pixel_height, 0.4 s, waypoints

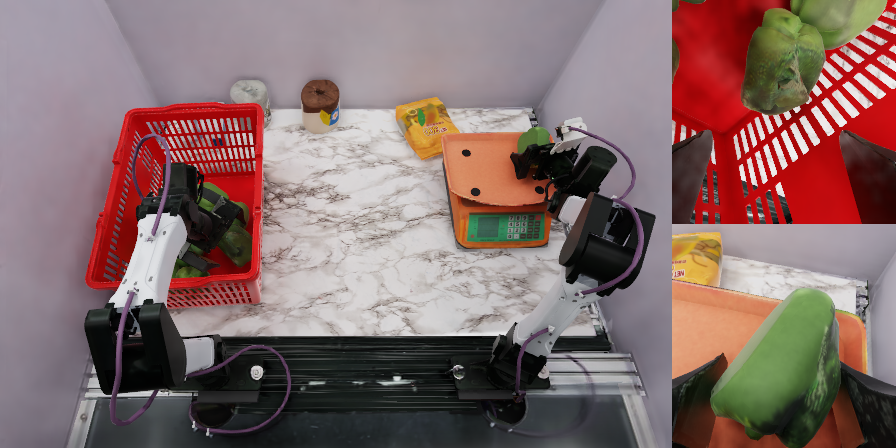R 486 815 664, -21 17 96, 97 -6 23, 82. L -247 827 421, 4 94 34, 51 -31 80, 103. Camera 959, 0 87 49, 100 0 0

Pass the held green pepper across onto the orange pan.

R529155133499498500462 L225245126496501502501
